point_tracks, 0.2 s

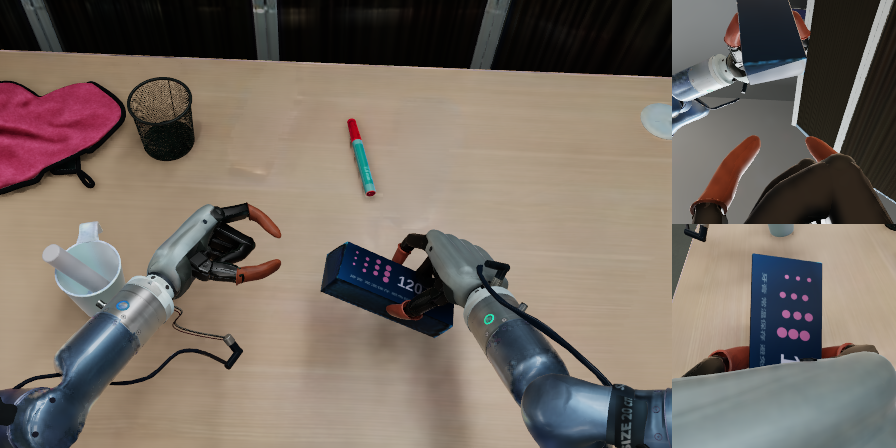R 74 79 853, -81 29 51, 11 -78 61, 52, tips -7 92 124, -17 135 144, -21 86 87, -36 86 75, -51 88 65. L -70 28 807, 99 -14 -9, -6 -80 60, 34, tips 26 90 117, 46 120 137, 40 78 83, 51 81 67, 66 79 55. Camera 861, 2 -54 -84
0: (487.3, 263.1, 0.791)
1: (395.1, 313.9, 0.831)
2: (398.5, 264.3, 0.875)
3: (-0.007, 0.092, 0.124)
4: (-0.017, 0.135, 0.144)
5: (-0.021, 0.086, 0.087)
6: (-0.036, 0.086, 0.075)
7: (-0.051, 0.088, 0.065)
10: (175.6, 262.7, 0.818)
11: (275.4, 229.8, 0.823)
12: (275.7, 268.1, 0.791)
13: (0.026, 0.090, 0.117)
14: (0.046, 0.120, 0.137)
15: (0.040, 0.078, 0.083)
16: (0.051, 0.081, 0.067)
17: (0.066, 0.079, 0.055)

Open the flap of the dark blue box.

0: (481.4, 254.7, 0.799)
1: (386.5, 303.6, 0.825)
2: (386.1, 256.2, 0.868)
10: (175.2, 263.1, 0.818)
11: (275.0, 232.8, 0.821)
12: (275.6, 264.6, 0.794)
13: (0.026, 0.091, 0.116)
14: (0.046, 0.118, 0.136)
